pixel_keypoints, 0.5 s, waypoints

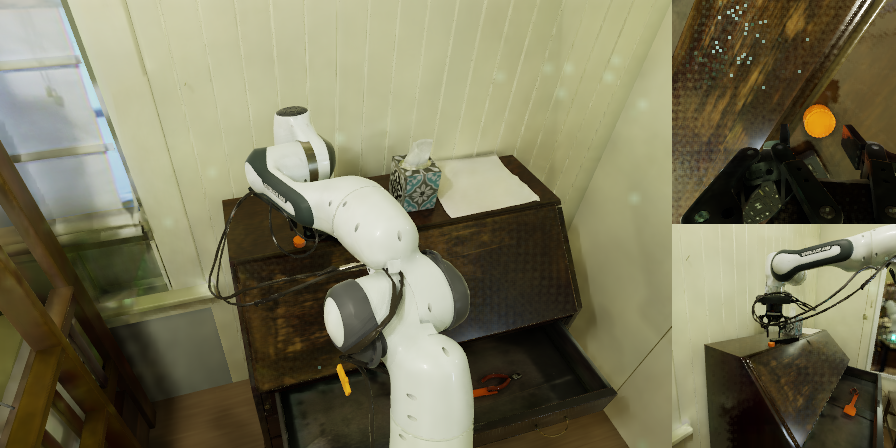R -93 20 1133, 0 75 66, -73 -45 51, 51. Camera 1074, 1 -75 -66

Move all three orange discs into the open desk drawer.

R460460513
